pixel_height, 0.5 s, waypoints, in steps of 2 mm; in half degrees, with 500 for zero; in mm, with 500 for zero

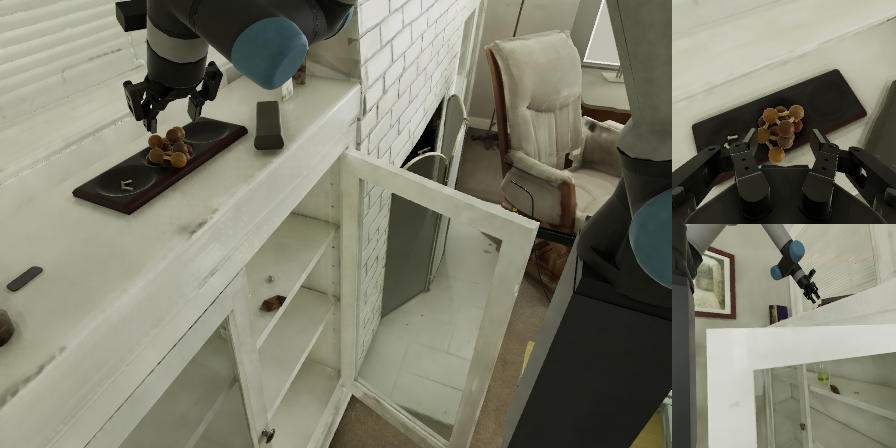R -254 296 677, -34 85 41, 76 0 65, 59. Camera 1101, 0 59 80, 100 0 0

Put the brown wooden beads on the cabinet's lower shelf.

R173127392500500500501
